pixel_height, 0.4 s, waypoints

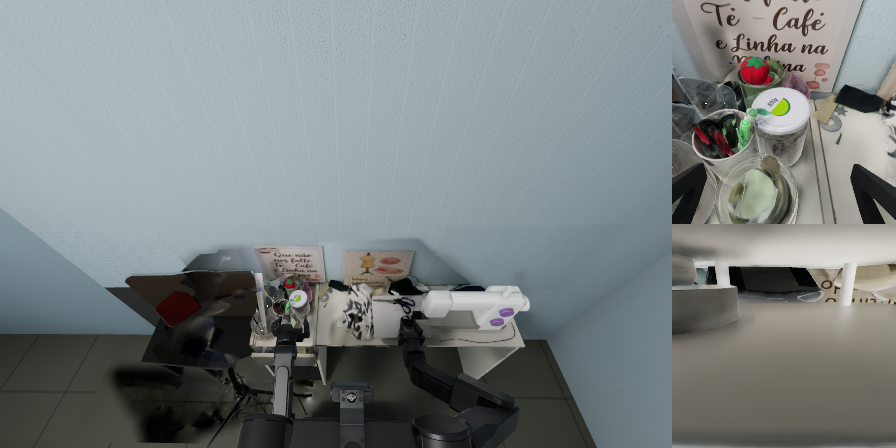R 268 1198 500, 2 9 100, -100 -1 2, 50. L -215 1124 487, 1 38 93, 100 -2 -1, 99. Camera 1292, -3 74 67, 100 3 0

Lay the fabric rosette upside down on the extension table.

R408322087499500500496
